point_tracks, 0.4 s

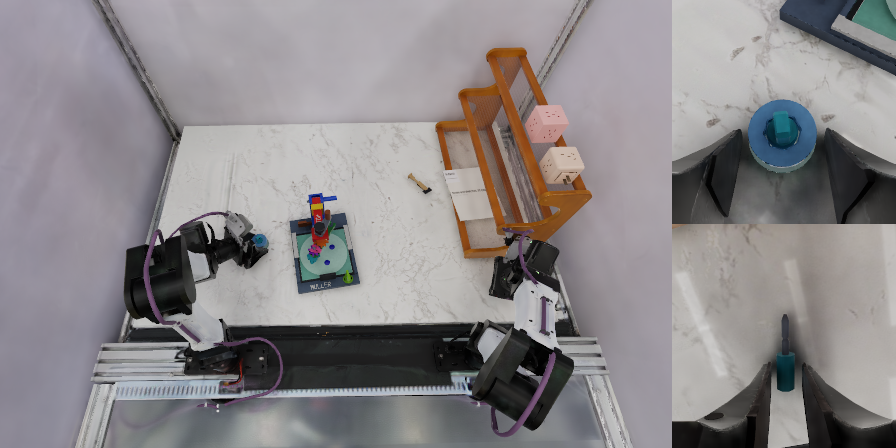R 424 171 971, 10 4 99, 98 17 -11, 21. L -222 53 1051, 71 -35 61, 65 66 -39, 58. Camera 953, -1 -50 -87
0: (514.2, 295.9, 0.852)
1: (489.1, 287.5, 0.973)
2: (505.2, 290.5, 0.969)
10: (220.1, 259.8, 0.978)
11: (266.1, 252.2, 1.036)
12: (250.5, 233.6, 1.066)

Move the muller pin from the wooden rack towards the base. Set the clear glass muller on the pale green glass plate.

0: (513.8, 295.7, 0.852)
1: (492.9, 288.2, 0.972)
2: (500.7, 289.6, 0.970)
10: (220.1, 259.8, 0.978)
11: (260.3, 245.3, 1.047)
12: (256.0, 240.2, 1.055)
